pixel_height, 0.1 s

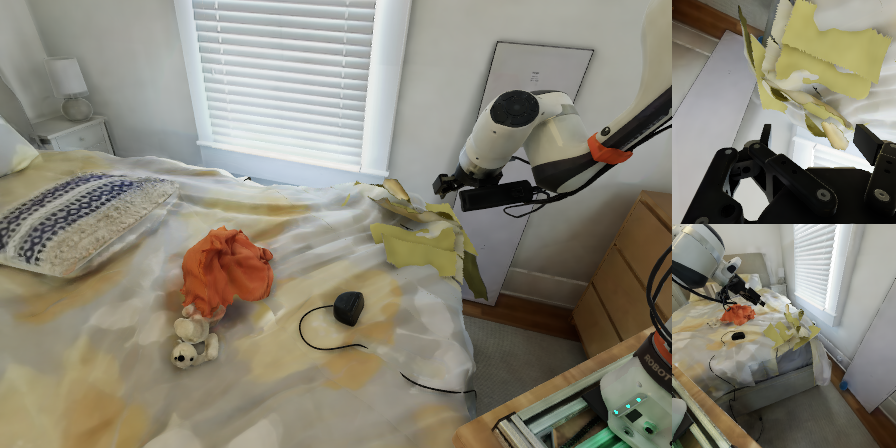R 326 420 782, 9 79 61, -98 17 -7, 86. Camera 712, 2 56 83, 100 -4 0

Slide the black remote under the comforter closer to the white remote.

R458188287498486493495
